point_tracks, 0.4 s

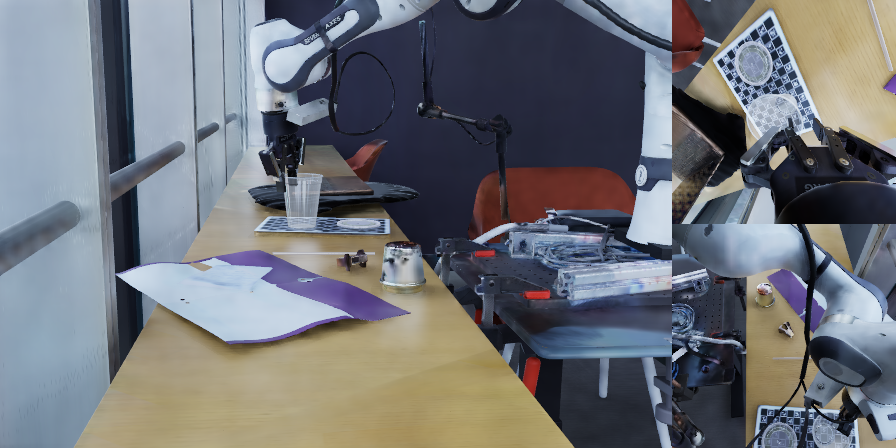R -107 -88 1574, 9 94 33, -52 33 -79, 40. Camera 323, 0 -98 -19
0: (281.0, 130.3, 1.534)
1: (294.8, 180.3, 1.597)
2: (279.4, 188.0, 1.550)

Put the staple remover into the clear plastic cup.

0: (281.3, 114.7, 1.528)
1: (295.5, 165.5, 1.591)
2: (279.7, 172.8, 1.544)
